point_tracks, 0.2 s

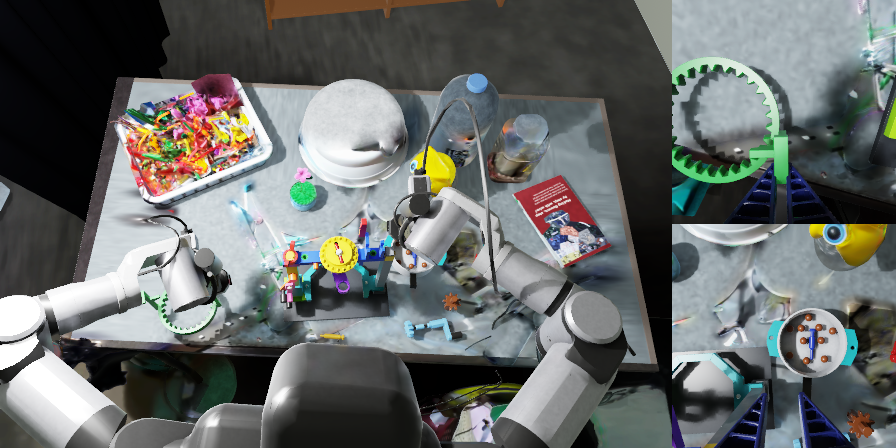R 166 14 1152, -5 -2 100, 100 -1 5, 24. L -287 152 1191, -5 19 98, 96 -26 10, 9. Camera 1326, 2 -40 -91
0: (423.0, 232.3, 1.032)
1: (401.6, 230.3, 1.151)
2: (421.4, 230.1, 1.153)
10: (199.1, 286.9, 1.074)
11: (216.1, 289.0, 1.193)
12: (203.5, 292.6, 1.190)

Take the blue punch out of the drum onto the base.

0: (427.0, 235.8, 1.059)
1: (405.7, 233.4, 1.178)
2: (425.3, 233.3, 1.179)
10: (209.6, 296.1, 1.064)
11: (224.4, 297.7, 1.183)
12: (215.6, 300.0, 1.181)
